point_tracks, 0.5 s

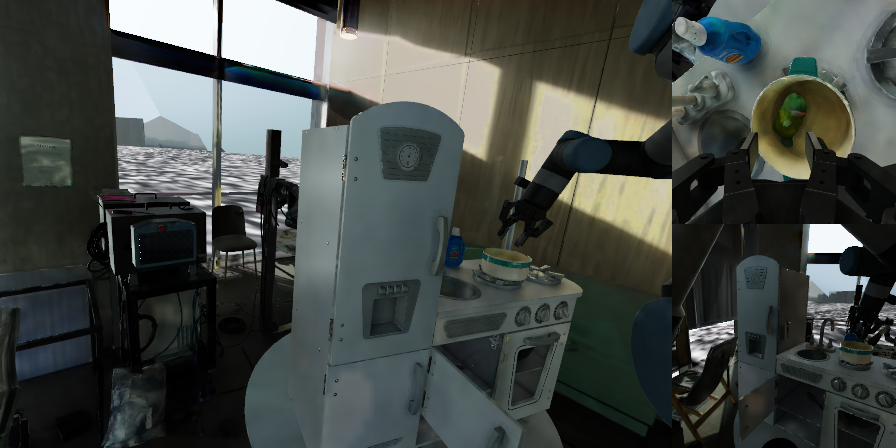R 489 37 912, -41 85 32, 90 43 0, 43. Camera 780, 8 -97 -21
0: (537.4, 199.5, 0.873)
1: (501.1, 232.3, 0.911)
2: (521.4, 242.1, 0.912)

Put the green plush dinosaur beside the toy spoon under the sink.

0: (538.3, 204.5, 0.878)
1: (501.8, 236.6, 0.916)
2: (521.9, 246.7, 0.916)
